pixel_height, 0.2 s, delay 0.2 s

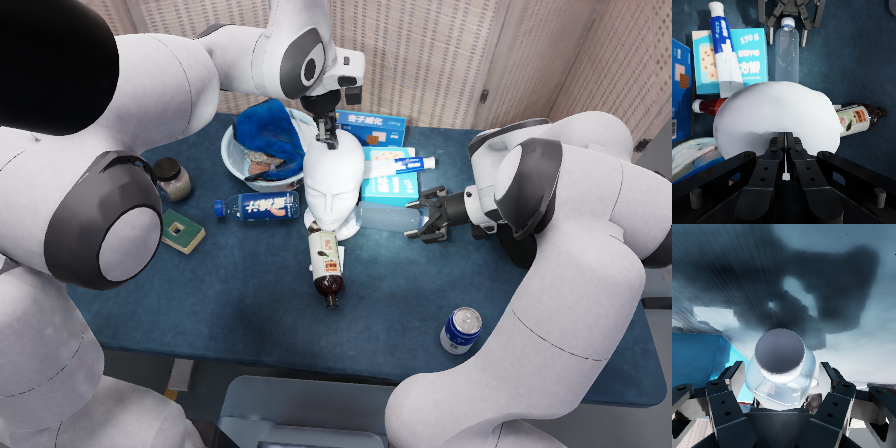R 185 967 638, -79 60 14, -11 8 -99, 67. L -5 714 660, 17 98 -1, -7 0 -100, 1. Camera 996, 0 84 54, 100 0 0

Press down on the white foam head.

R411221029500500500456 L331143277500500500499
